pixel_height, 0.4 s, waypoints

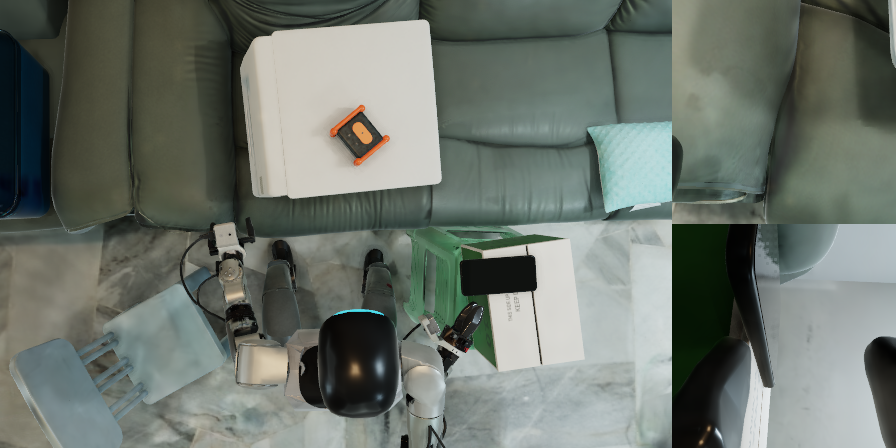R 303 1089 -228, 53 3 84, 0 -100 3, 40. L -258 1270 -52, -16 68 71, 99 7 15, 78. Camera 1900, 0 100 -4, 100 0 0

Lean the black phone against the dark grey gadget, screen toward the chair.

R458306788504489502501 L231224630
